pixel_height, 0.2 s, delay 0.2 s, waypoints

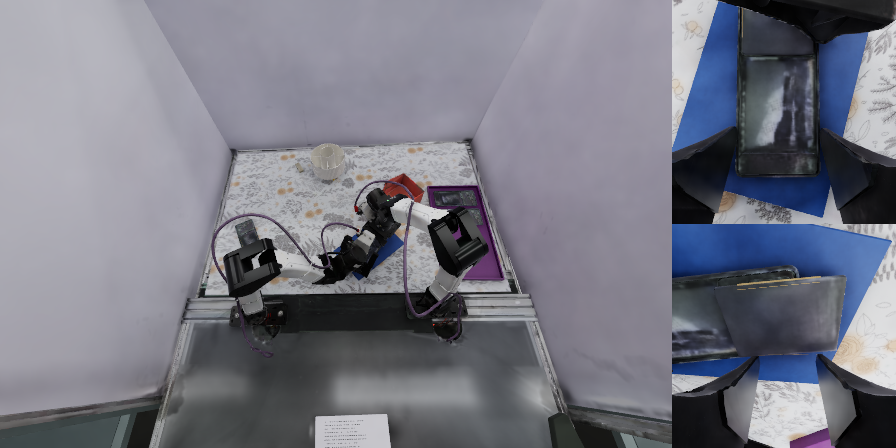R 131 923 444, -11 98 16, 65 -4 76, 51. L 37 927 373, 48 59 65, 80 0 -60, 76. Camera 952, -5 87 48, 100 6 0

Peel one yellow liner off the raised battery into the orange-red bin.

R393243029497519499496 L362257021499501502481
